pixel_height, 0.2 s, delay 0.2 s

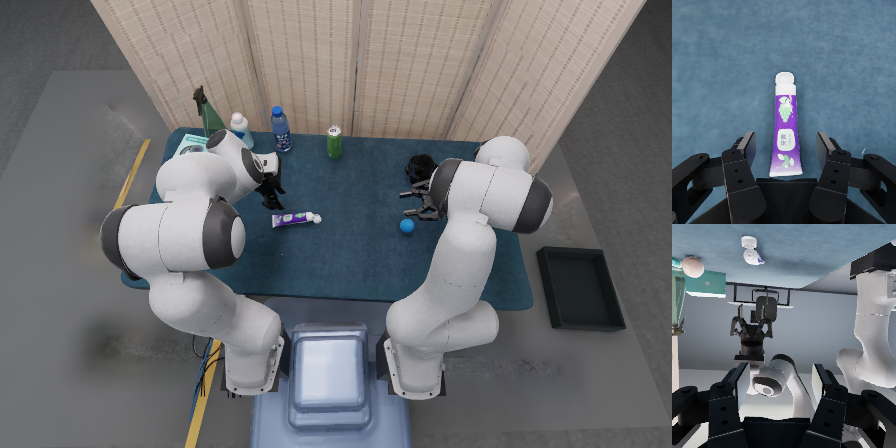R 230 973 582, -99 11 -12, 12 5 -99, 52. L -174 1031 634, 40 92 1, 4 0 -100, 53. Camera 1189, 1 89 46, 100 -1 0

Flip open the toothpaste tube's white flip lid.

done
